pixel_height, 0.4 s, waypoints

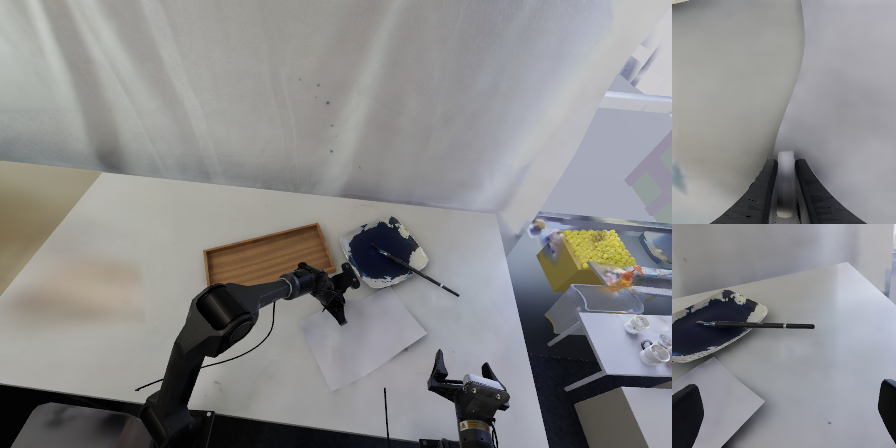R 305 766 231, 16 28 95, 97 15 -20, 100. L 39 907 437, 33 93 16, 39 2 -92, 8. Camera 922, 2 78 63, 100 -3 0

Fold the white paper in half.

L351308106528500511492
